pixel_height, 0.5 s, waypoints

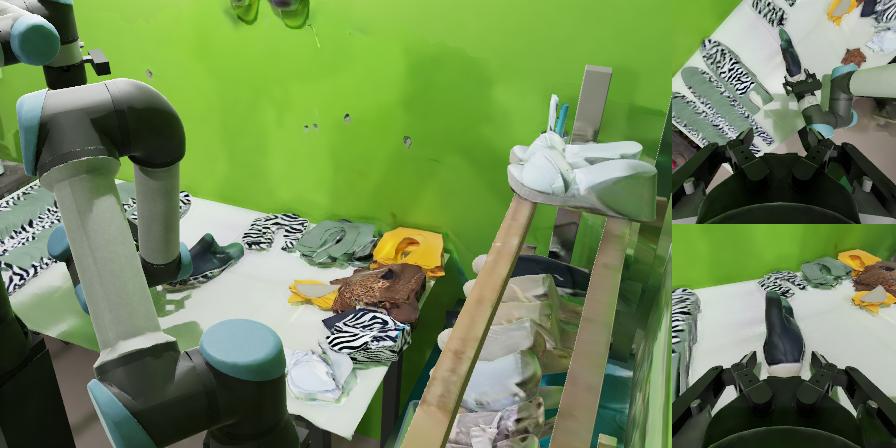R -366 901 1285, 56 63 54, 69 0 -72, 85. L -516 566 1281, 0 100 0, 44 0 -90, 85. Camera 937, 0 52 86, 100 0 0

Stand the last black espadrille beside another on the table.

R209257097500518500501 L078136371
